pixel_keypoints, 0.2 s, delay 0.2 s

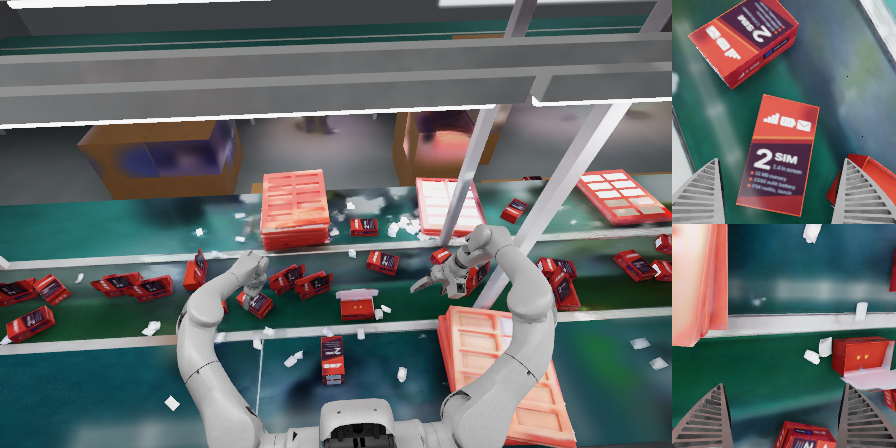R 356 263 1278, -27 57 78, -96 -13 -23, 118. L -351 305 1406, -20 52 83, 36 -75 55, 119. Camera 1324, -2 -68 -73

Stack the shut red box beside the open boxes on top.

R609579504609602504576598503 L420592503429588502409626502
